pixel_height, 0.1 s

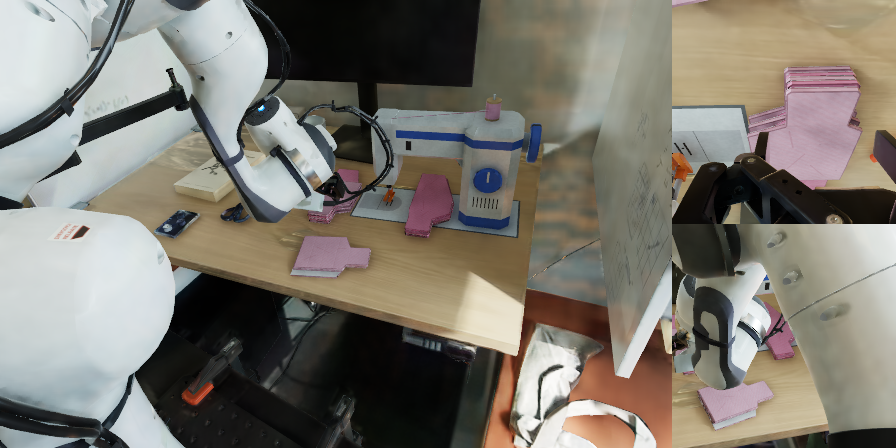R -98 560 848, 17 87 47, -94 0 35, 82. Camera 610, -7 60 80, 99 11 0

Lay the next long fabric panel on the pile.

R322193076499500500506
